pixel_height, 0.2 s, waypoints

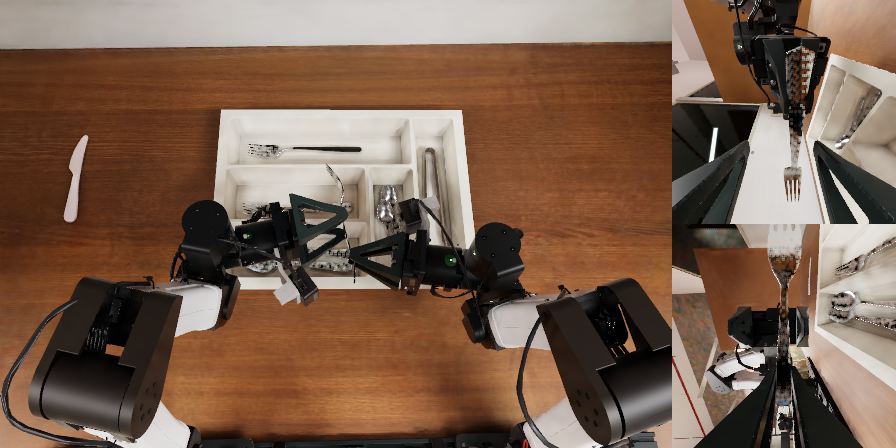R 38 729 239, -99 3 12, 2 100 -5, 15. L 10 717 283, 97 1 24, -1 100 -4, 68. Camera 886, 1 93 37, 100 -1 0

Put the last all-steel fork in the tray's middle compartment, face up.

R354246172504501502485 L342223170502503500501
